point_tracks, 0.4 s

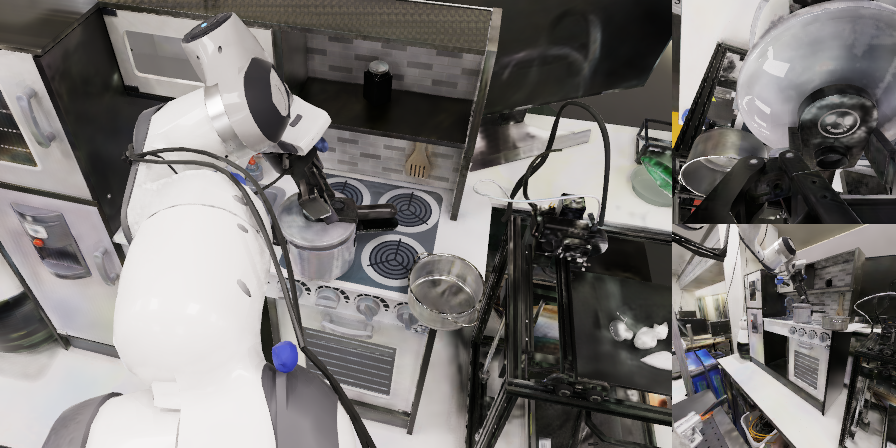R -12 -30 913, 41 59 70, -10 -73 68, 49. Camera 1294, 0 -69 -73
0: (294.0, 155.0, 0.829)
1: (330.7, 221.1, 0.890)
2: (326.7, 190.7, 0.936)

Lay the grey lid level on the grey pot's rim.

0: (294.1, 155.6, 0.831)
1: (328.9, 213.2, 0.904)
2: (327.3, 200.5, 0.924)
